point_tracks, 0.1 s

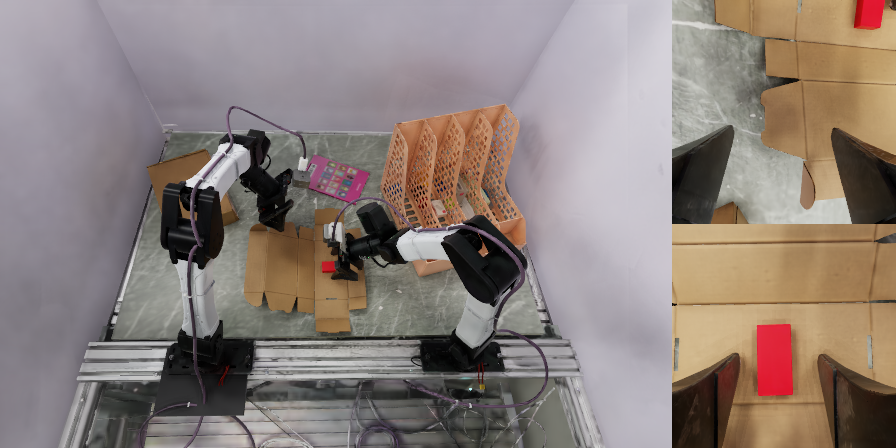R -6 111 1013, -84 30 45, -3 -86 51, 70. L -147 -24 1003, 56 53 63, 9 72 -69, 88. Camera 943, 4 -52 -85
0: (372.2, 252.6, 0.958)
1: (334.2, 279.3, 0.990)
2: (333.3, 249.6, 1.036)
10: (251.3, 189.3, 0.927)
11: (282.0, 229.7, 0.966)
12: (282.5, 202.0, 1.040)

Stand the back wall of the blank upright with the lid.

0: (372.6, 253.4, 0.958)
1: (335.0, 280.3, 0.991)
2: (334.2, 250.6, 1.037)
10: (255.7, 189.6, 0.928)
11: (284.1, 232.1, 0.960)
12: (282.1, 207.7, 1.043)
